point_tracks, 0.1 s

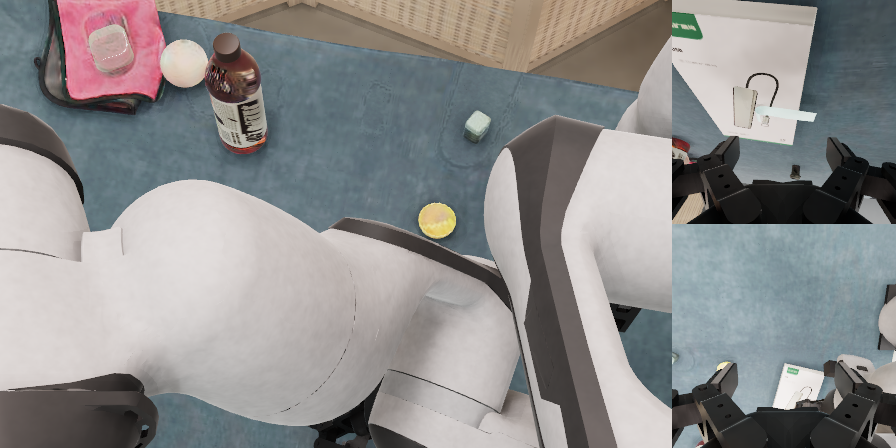R 227 36 750, -1 43 90, -17 89 -42, 85. L -9 172 945, -60 -6 80, -41 88 -24, 78. Camera 1003, 0 -40 -91
0: (642.8, 203.5, 0.642)
1: (599.8, 212.4, 0.773)
2: (594.7, 322.5, 0.728)
10: (399.6, 405.6, 0.849)
11: (308.9, 422.6, 0.933)
12: (345.9, 340.1, 0.957)

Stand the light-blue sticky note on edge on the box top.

10: (397.8, 404.8, 0.851)
11: (305.4, 422.0, 0.933)
12: (343.6, 340.1, 0.959)
